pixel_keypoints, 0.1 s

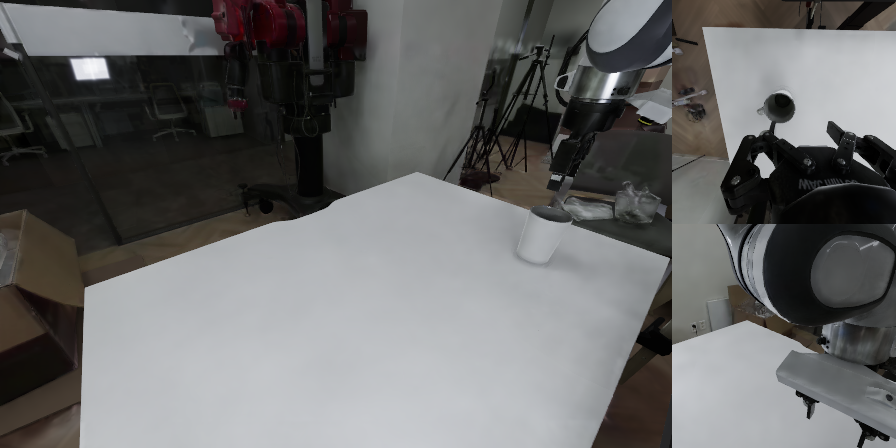R 471 -85 574, 6 83 55, -77 39 -51, 89. Camera 447, -1 -86 -52

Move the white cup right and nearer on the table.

done
